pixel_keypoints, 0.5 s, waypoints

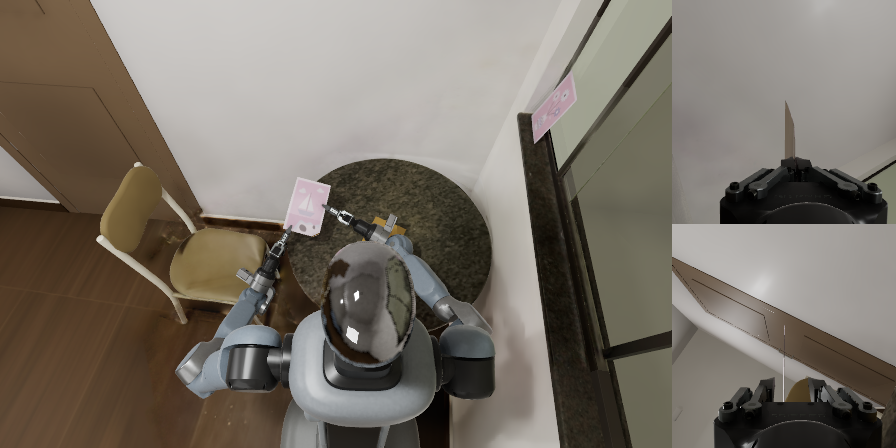R -38 -60 1342, -87 -49 9, 6 7 100, 36. L -159 12 1341, 47 -88 -4, -7 0 -100, 3. Camera 1252, -1 -54 -84

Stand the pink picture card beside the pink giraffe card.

R517497498487470494488474502 L439550500454505504456505496
